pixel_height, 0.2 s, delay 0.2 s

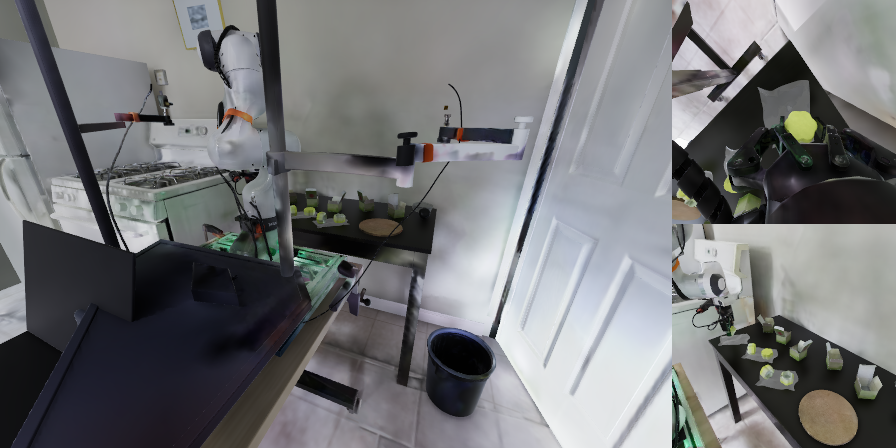R -387 404 1248, 9 100 3, -44 1 90, 51. Camera 446, 0 38 93, 100 0 0

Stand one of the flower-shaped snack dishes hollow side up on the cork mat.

R259205042530482451460
